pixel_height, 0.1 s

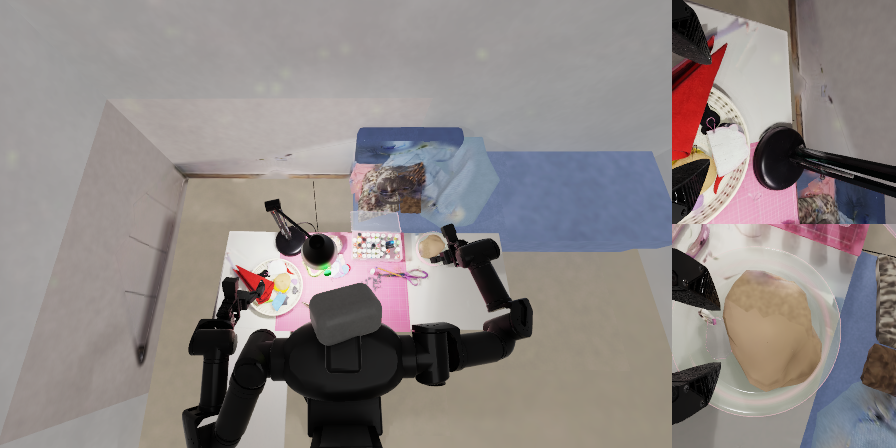R 464 1363 298, -6 98 16, 95 1 30, 53. L -367 1234 186, 9 71 70, 99 0 -12, 91. Camera 1394, -1 95 32, 100 1 0

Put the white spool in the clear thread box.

R438257050501496500501 L251278160500500500499
